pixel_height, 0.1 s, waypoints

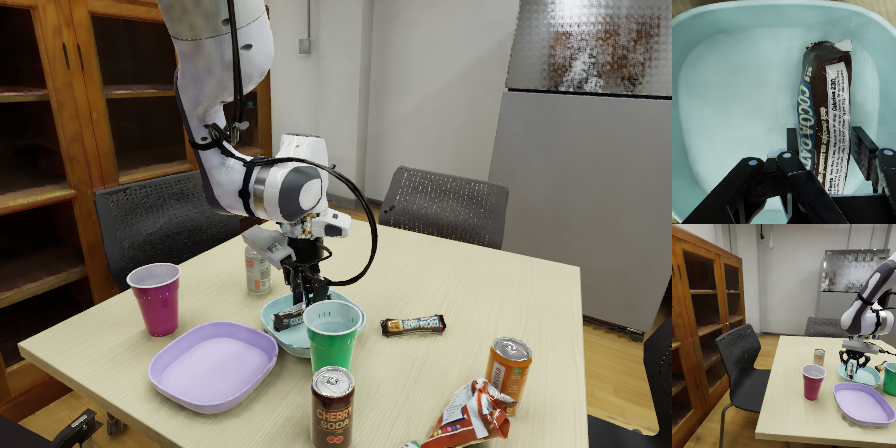R -52 451 690, 0 100 0, -61 0 79, 42. Camera 481, 1 36 93, 100 -2 0

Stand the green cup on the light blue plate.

R305291072500499500499
